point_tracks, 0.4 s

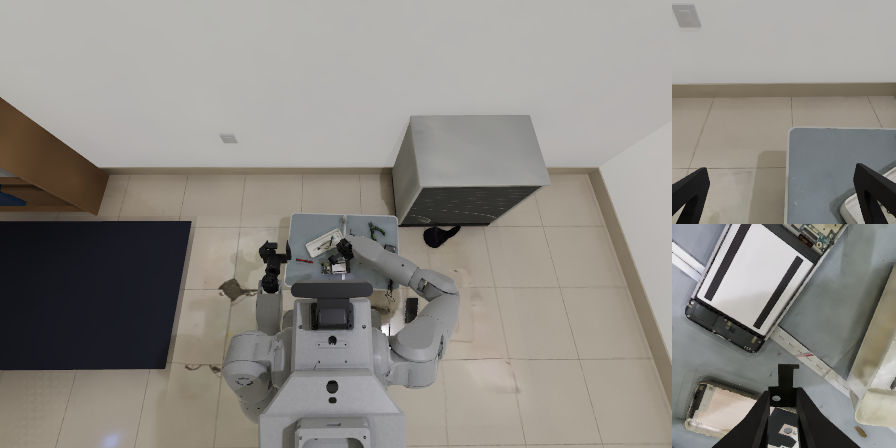R 51 153 1522, -5 34 94, -62 -74 24, 16. L -264 86 1328, 0 -74 68, 100 1 1, 89. Camera 1558, 1 -36 -93
0: (347.8, 247.4, 1.409)
1: (348.1, 256.3, 1.517)
2: (343.6, 250.9, 1.526)
10: (273.7, 265.0, 1.247)
11: (289.5, 243.1, 1.329)
12: (265.4, 242.9, 1.327)

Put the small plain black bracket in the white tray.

0: (342.1, 237.8, 1.421)
1: (342.5, 247.6, 1.529)
2: (338.8, 242.2, 1.538)
10: (273.7, 265.0, 1.247)
11: (289.6, 243.1, 1.329)
12: (265.3, 242.9, 1.327)
